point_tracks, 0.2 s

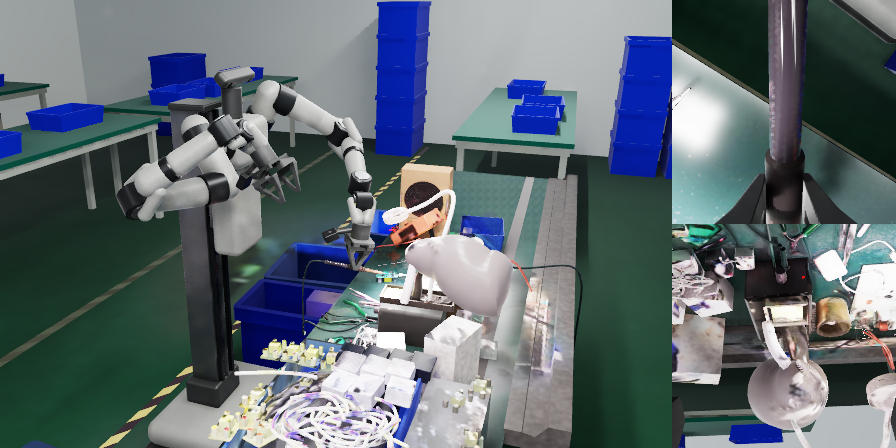R -119 -76 1606, 55 83 11, 35 -35 87, 90. L 56 122 1865, -14 94 31, -24 -34 91, 15. Camera 814, 0 -94 -34
0: (262.0, 153.9, 1.592)
1: (279.4, 200.8, 1.558)
2: (297.6, 187.2, 1.653)
10: (361.3, 227.1, 1.828)
11: (353.5, 263.1, 1.881)
12: (356.7, 267.9, 1.849)

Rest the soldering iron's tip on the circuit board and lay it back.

0: (262.0, 153.9, 1.592)
1: (279.4, 200.8, 1.558)
2: (297.5, 187.2, 1.653)
10: (364.2, 222.2, 1.817)
11: (357.9, 259.1, 1.868)
12: (360.3, 262.9, 1.841)
